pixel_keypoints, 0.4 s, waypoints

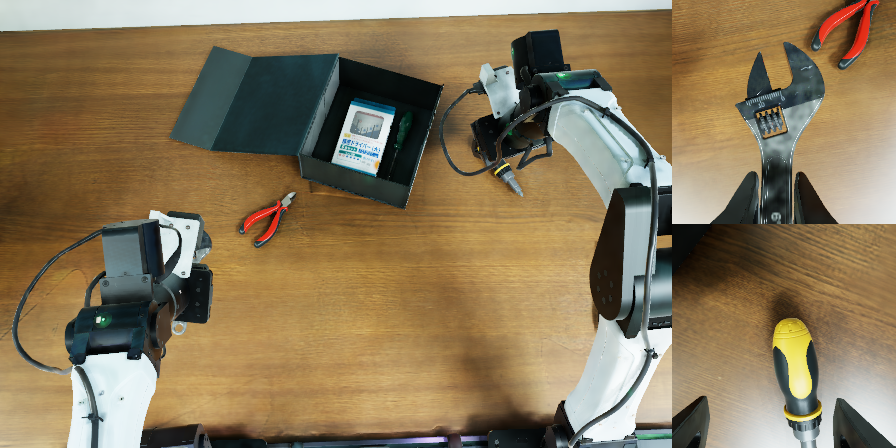R 247 -126 956, -11 10 99, 94 -32 13, 58. L -201 72 824, 6 -13 99, 99 9 -4, 16. Camera 924, 0 -36 -93

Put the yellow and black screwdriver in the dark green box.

R706359496648401494687372498 L322613500360580500345578500
